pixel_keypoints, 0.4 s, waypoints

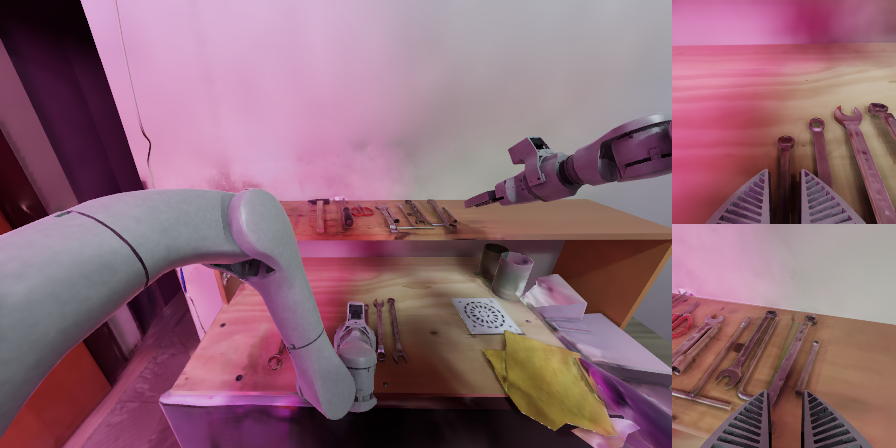R 386 -58 687, -21 17 96, 97 -11 23, 27. L 56 307 753, 6 15 99, 100 1 -7, 24. Base. Camera 611, -1 -91 -41

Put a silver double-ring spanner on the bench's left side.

R676450500629470499645468502 L519656467527640472509639473 B500500500
